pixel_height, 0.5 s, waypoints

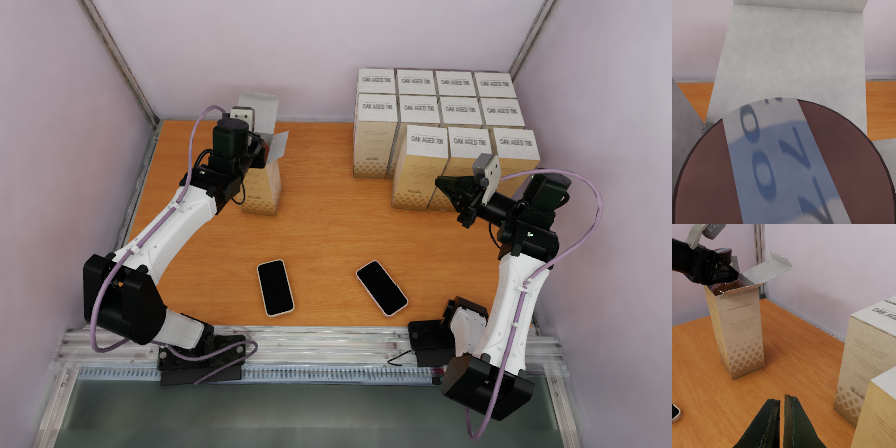R 226 599 430, -77 14 62, 62 0 78, 3. L -194 664 599, 2 45 89, 100 2 -3, 33. Camera 945, 2 87 49, 100 -2 0

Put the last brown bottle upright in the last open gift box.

R443183346500500500499 L281168263494503500467
